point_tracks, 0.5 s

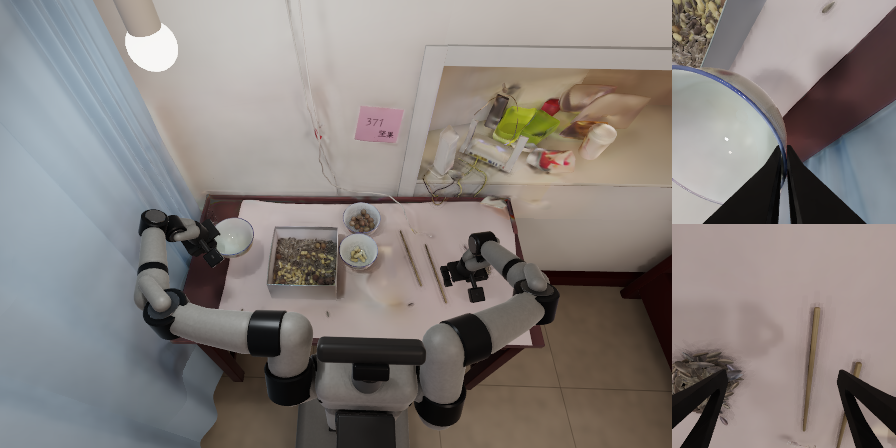R 406 189 1328, 2 55 84, -98 16 -8, 89. L -376 73 1237, 17 42 89, -78 61 -14, 5. Camera 1300, -1 -55 -83
0: (468.6, 264.6, 1.228)
1: (475.0, 278.6, 1.333)
2: (443.2, 284.3, 1.323)
10: (194.4, 232.0, 1.130)
11: (210.1, 250.1, 1.235)
12: (216.7, 245.1, 1.239)

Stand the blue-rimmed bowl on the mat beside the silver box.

0: (468.6, 264.5, 1.228)
1: (475.0, 278.6, 1.333)
2: (443.2, 284.2, 1.323)
10: (199.3, 242.2, 1.174)
11: (214.7, 258.7, 1.279)
12: (219.8, 254.8, 1.282)
